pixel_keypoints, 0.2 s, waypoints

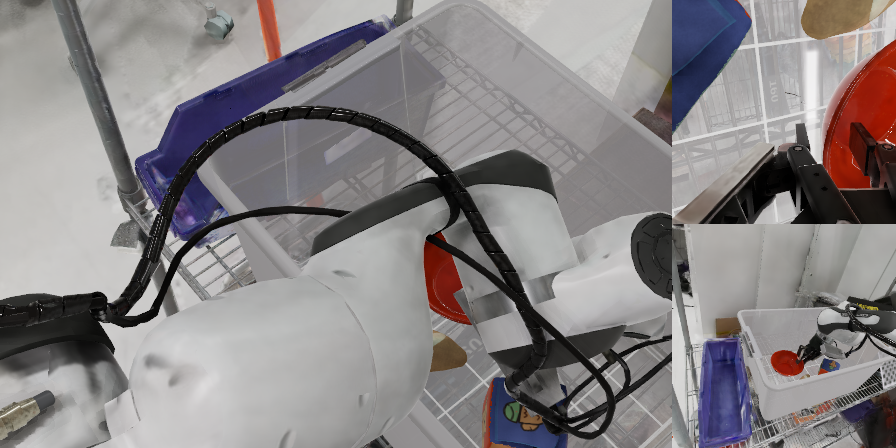R 199 103 963, -16 23 96, -54 -83 11, 36. Camera 907, 0 -55 -83

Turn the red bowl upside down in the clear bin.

R713606510679640512669618508
